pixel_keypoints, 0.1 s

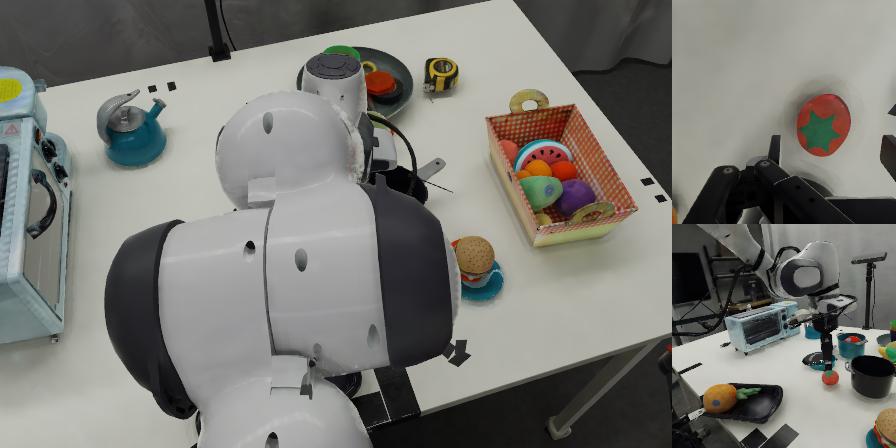R 2 5 1025, 2 59 80, -77 -50 39, 75. Camera 926, 0 -57 -82

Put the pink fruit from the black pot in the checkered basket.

R503451523523539522481491522
